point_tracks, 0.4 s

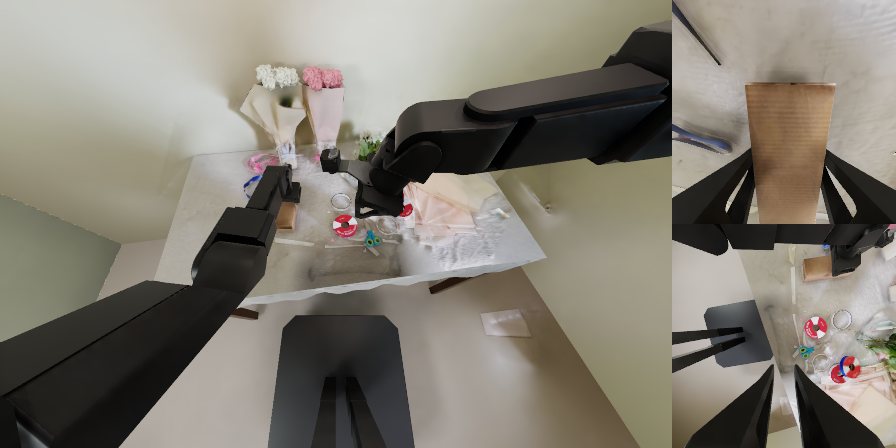R 50 -29 371, -30 43 85, 18 -85 49, 23. L -182 -87 737, -2 37 93, 100 4 0, 57. Base. Camera 630, 0 -50 -86
0: (396.3, 167.7, 0.269)
1: (360.1, 218.3, 0.361)
2: (362.5, 200.7, 0.382)
10: (282.1, 184.4, 0.625)
11: (299.5, 202.2, 0.737)
12: (279.8, 201.4, 0.736)
base: (0.000, 0.000, 0.000)

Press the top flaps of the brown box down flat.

0: (396.2, 167.7, 0.269)
1: (360.0, 218.7, 0.360)
2: (362.5, 200.5, 0.382)
10: (284.9, 184.5, 0.626)
11: (302.2, 202.3, 0.737)
12: (283.3, 201.6, 0.738)
